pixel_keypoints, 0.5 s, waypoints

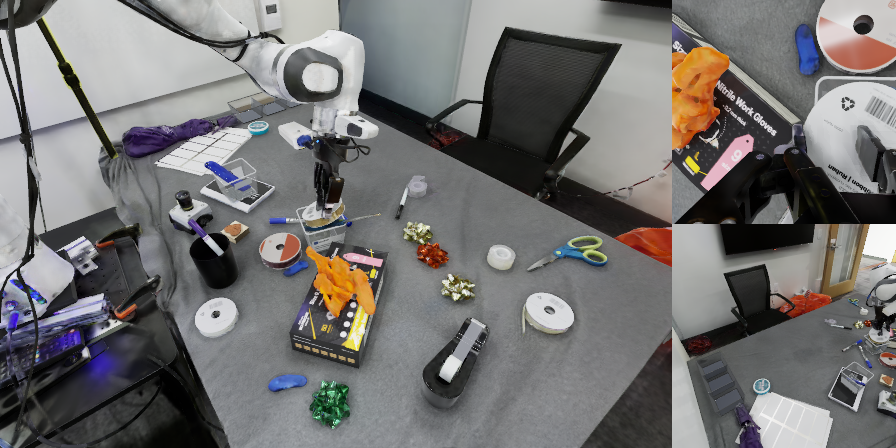R -28 -33 782, -13 91 38, -31 -41 86, 42. Camera 616, -5 -75 -66

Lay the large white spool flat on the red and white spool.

R487375439479464460475449450
